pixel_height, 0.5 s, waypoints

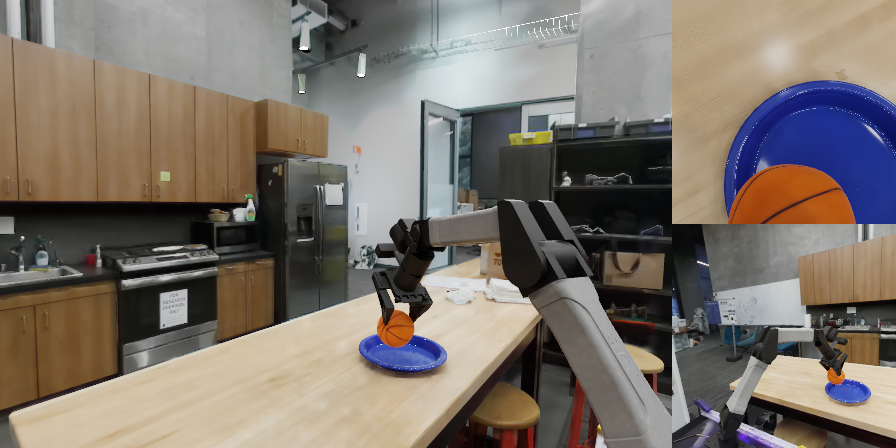R 155 289 825, -22 80 56, 94 2 34, 66. Camera 406, 0 7 100, 100 -2 0

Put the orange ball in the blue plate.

R403322102507502500486
